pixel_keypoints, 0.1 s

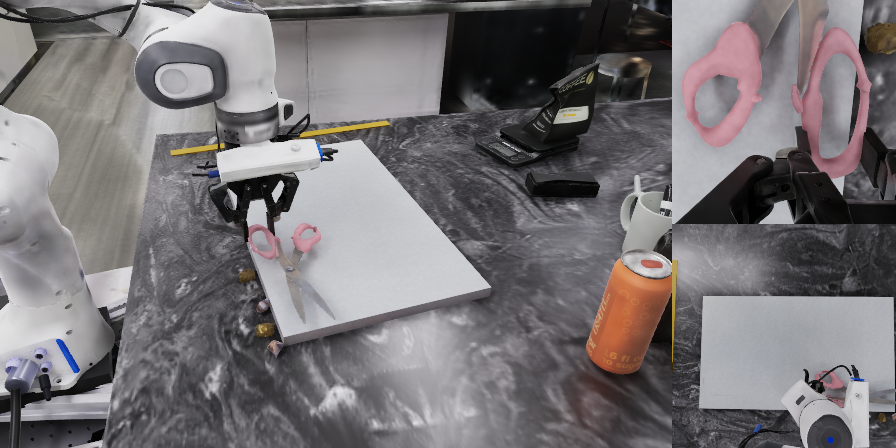R -124 11 903, 0 84 54, -94 18 -28, 37. Camera 553, 0 -83 -55

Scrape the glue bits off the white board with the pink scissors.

R431409521442506515430508527
